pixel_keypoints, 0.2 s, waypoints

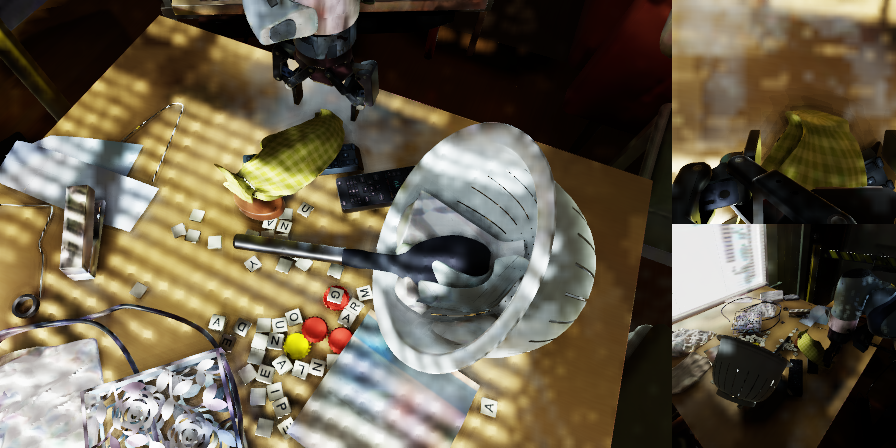R -15 -176 658, 1 44 90, 93 32 -17, 88. Camera 554, -1 -45 -89

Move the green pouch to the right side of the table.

R488269554459341545521370546
